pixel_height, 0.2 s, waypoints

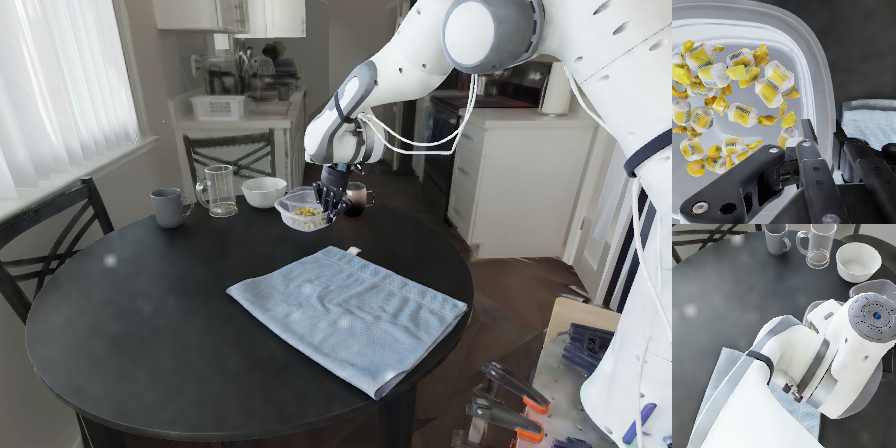R -25 419 983, -19 96 18, 70 27 -66, 15. Camera 507, 0 41 91, 100 0 0

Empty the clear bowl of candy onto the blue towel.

R332222096497513497485
